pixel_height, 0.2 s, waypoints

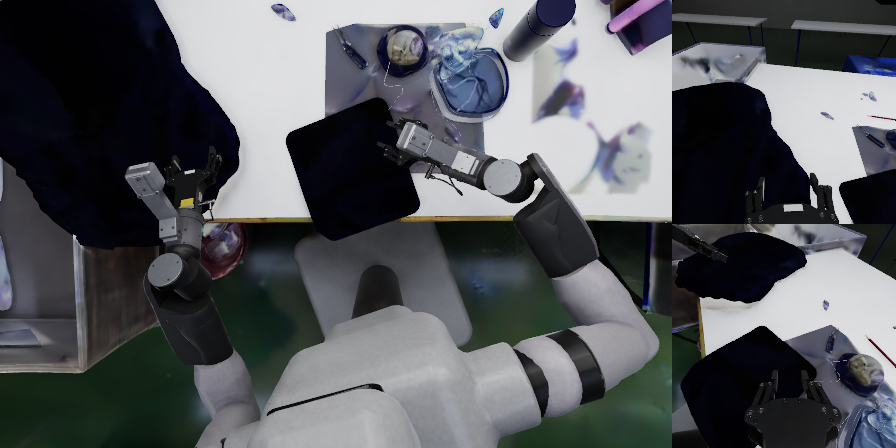R 22 910 109, -73 58 36, 42 -3 91, 36. L -357 872 65, -14 60 79, 98 -3 19, 70. Camera 1050, -9 99 -7, 100 9 0

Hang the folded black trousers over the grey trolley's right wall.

R390154120498480498501
